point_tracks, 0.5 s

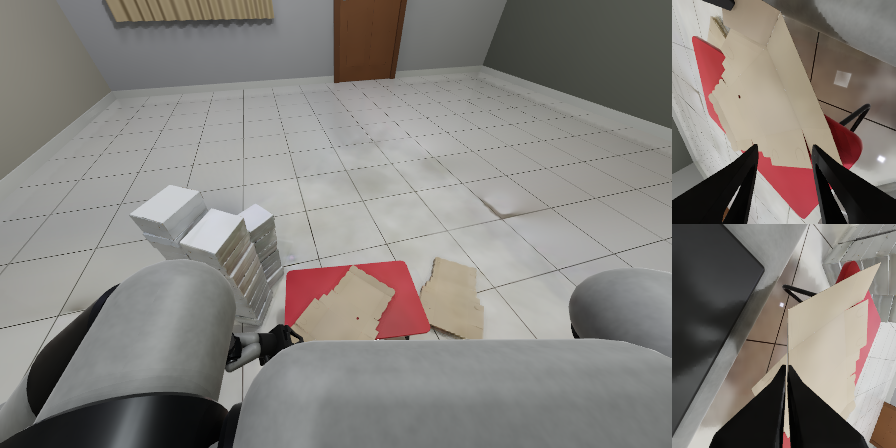R 43 432 672, -50 20 84, -45 -89 -5, 1. L -120 351 688, 61 34 72, -71 64 30, 45. Base. Camera 835, 0 -70 -71
0: (378.4, 392.0, 0.571)
1: (352.7, 378.4, 0.672)
2: (349.4, 371.9, 0.671)
10: (260.5, 345.3, 0.602)
11: (287.7, 349.2, 0.698)
12: (302.2, 338.3, 0.679)
base: (0.000, 0.000, 0.000)

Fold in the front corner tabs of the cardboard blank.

0: (389.2, 384.3, 0.581)
1: (361.6, 372.9, 0.681)
2: (358.3, 367.2, 0.679)
10: (260.0, 343.9, 0.603)
11: (287.1, 347.7, 0.700)
12: (301.8, 336.7, 0.680)
